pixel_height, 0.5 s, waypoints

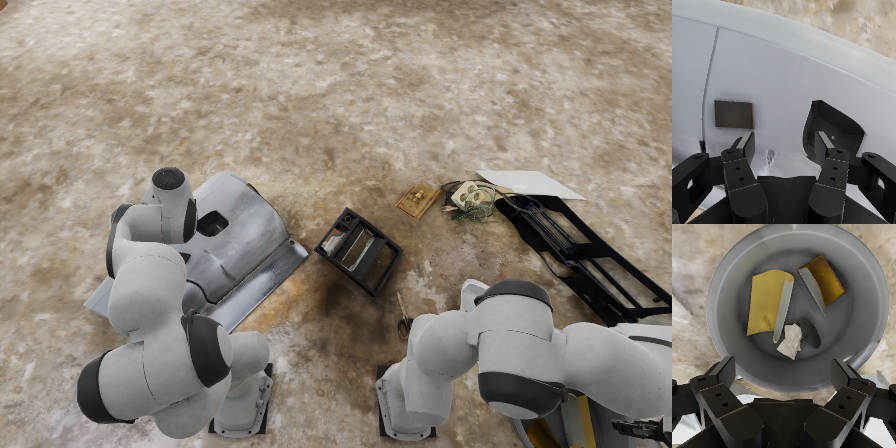R 743 959 41, 0 98 19, -100 0 1, 85. L -458 940 581, -26 95 18, 28 -11 95, 55. Camera 1246, 2 84 54, 100 -2 0

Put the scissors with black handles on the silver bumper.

R634425287500500500499 L202204371496515495487
